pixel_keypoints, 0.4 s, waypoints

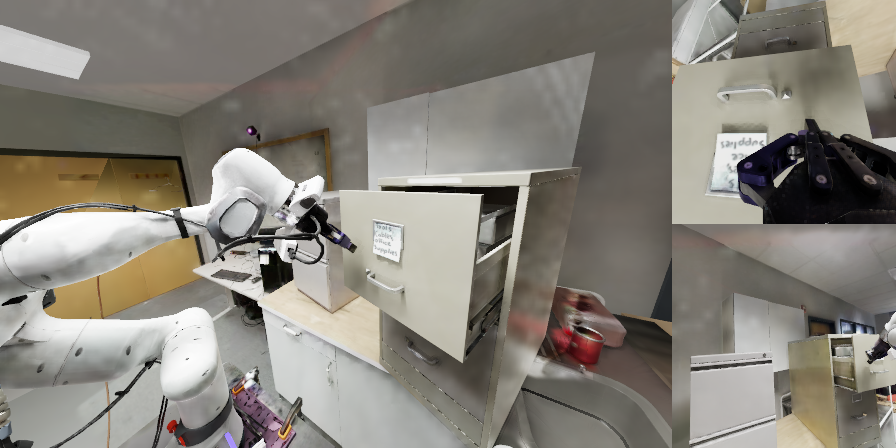R 41 61 525, 73 53 44, -41 -17 89, 0. Camera 781, -5 -97 -23

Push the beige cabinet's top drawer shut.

R494493544528530534523526546
